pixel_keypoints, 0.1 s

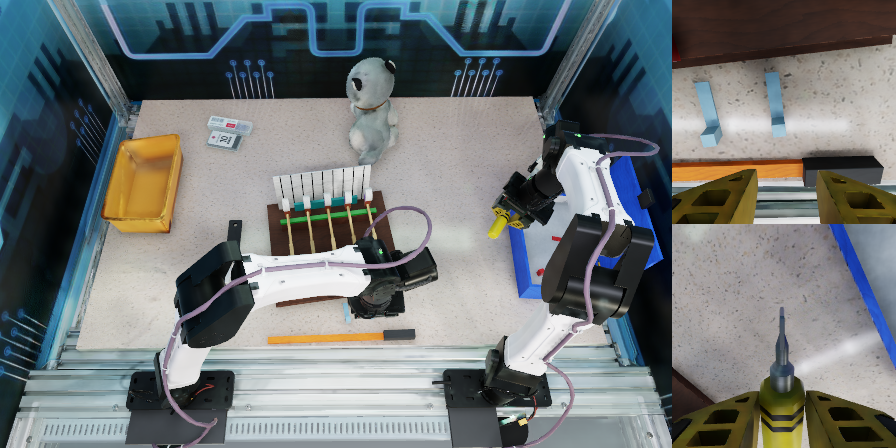R 351 -15 965, -23 40 89, 79 62 -7, 21. L 77 168 922, 7 40 91, 100 -7 -4, 28. Camera 956, 0 -50 -87

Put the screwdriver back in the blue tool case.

R714443518680486514689492515 L545614510547626517527631510
